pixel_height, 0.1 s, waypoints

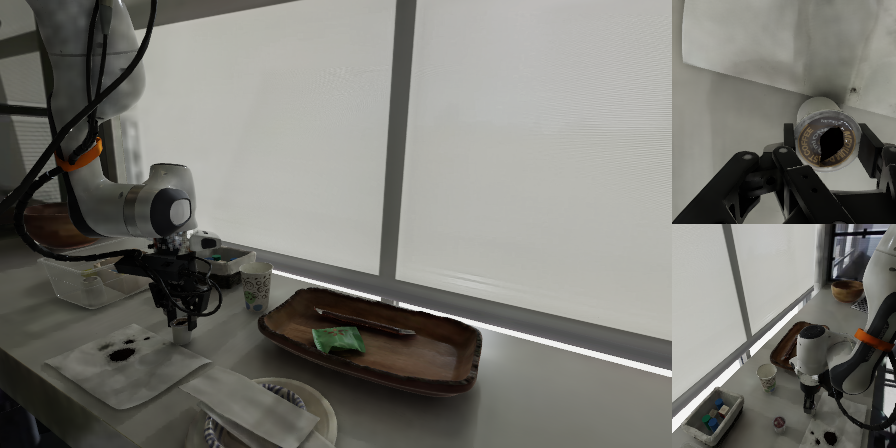R -326 402 699, 0 100 0, -96 1 26, 48. Camera 445, 1 23 97, 100 -4 0

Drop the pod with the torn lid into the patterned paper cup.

R182319053500500500460
